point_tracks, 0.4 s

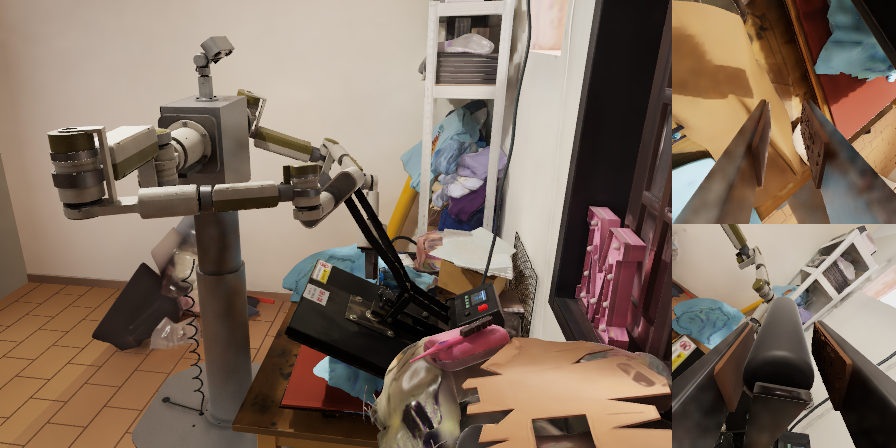R 23 -85 1223, 25 -22 94, 70 -63 -33, 42. L 113 161 1651, -2 99 -12, -52 -12 -85, 22. Camera 905, 0 -94 -34
0: (332.8, 196.6, 1.110)
1: (336.8, 196.5, 1.233)
2: (355.4, 179.2, 1.212)
10: (372.2, 237.2, 1.666)
11: (368.6, 274.8, 1.634)
12: (374.6, 275.2, 1.669)

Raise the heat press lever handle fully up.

0: (341.4, 188.3, 1.101)
1: (345.2, 189.4, 1.224)
2: (364.5, 173.4, 1.204)
10: (372.1, 237.3, 1.666)
11: (368.5, 274.8, 1.633)
12: (374.6, 275.2, 1.669)
